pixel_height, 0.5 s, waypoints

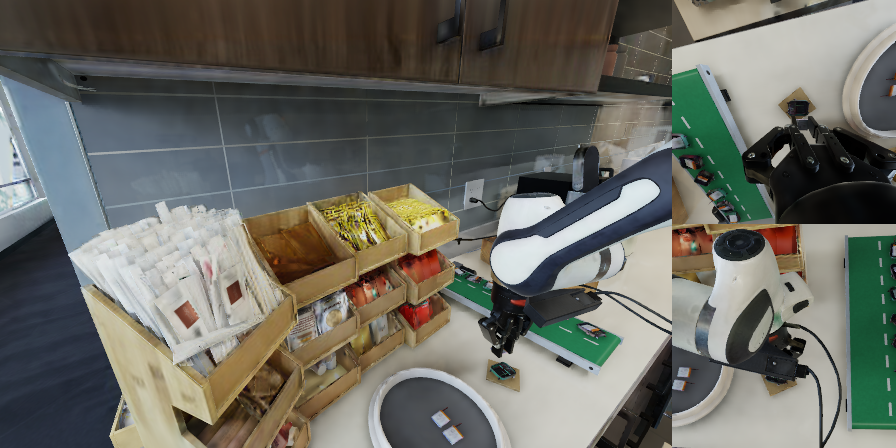R 346 462 473, 0 100 0, -95 0 -31, 26. Camera 528, -1 32 95, 100 4 0

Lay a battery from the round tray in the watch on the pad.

R508365038500498500474
